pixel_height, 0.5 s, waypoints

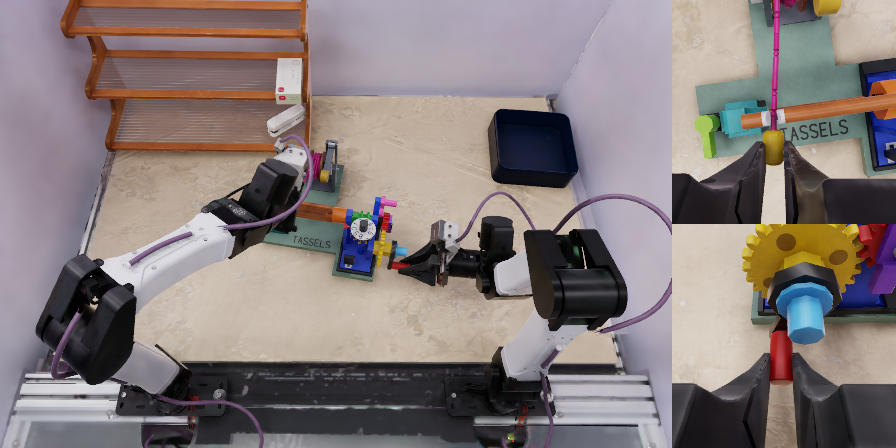R 153 921 409, -97 17 17, 18 1 98, 15. L -86 837 492, 22 68 70, 95 1 -31, 14. Camera 966, 1 88 48, 100 -1 0

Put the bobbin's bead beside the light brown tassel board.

R404266045500500500485 L290212120498500500486
